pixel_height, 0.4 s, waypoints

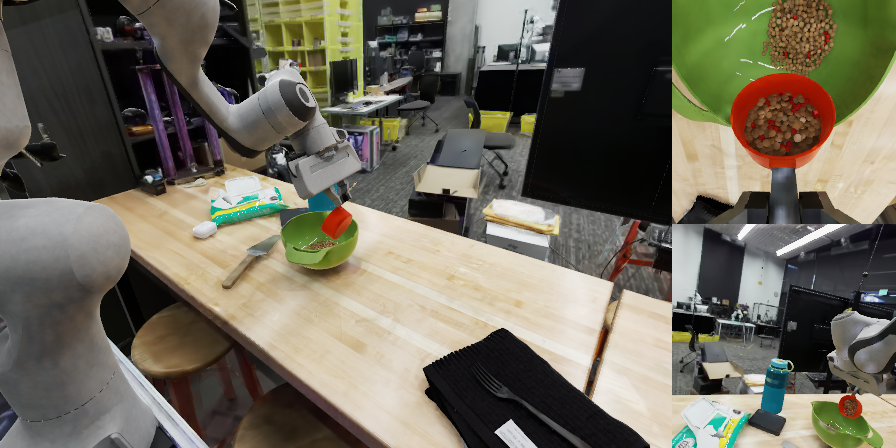R 1 308 714, 42 86 -29, 55 1 83, 16. Camera 488, -2 46 89, 100 4 0

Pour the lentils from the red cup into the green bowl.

R324200170469498452485
